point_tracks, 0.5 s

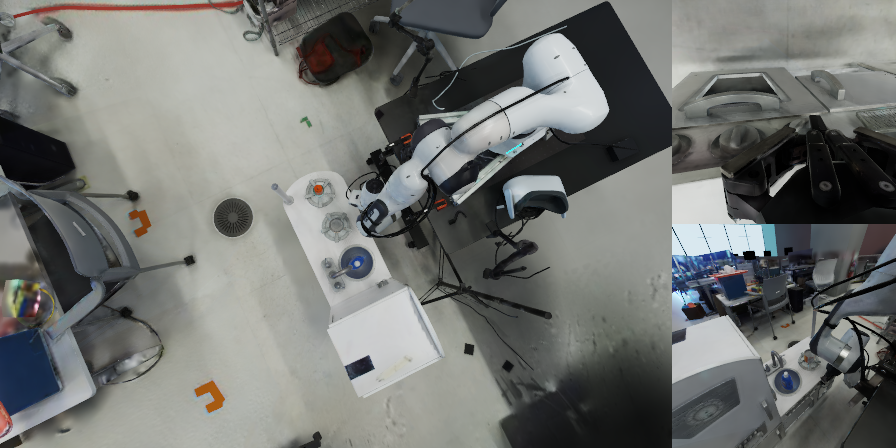R 138 -25 1545, -1 33 94, 43 85 -30, 0. Camera 1511, 0 -9 -100
0: (368.6, 208.7, 1.432)
1: (365.0, 216.6, 1.548)
2: (367.0, 220.3, 1.542)

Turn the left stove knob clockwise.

0: (366.9, 206.0, 1.441)
1: (363.2, 214.4, 1.557)
2: (365.1, 218.1, 1.551)
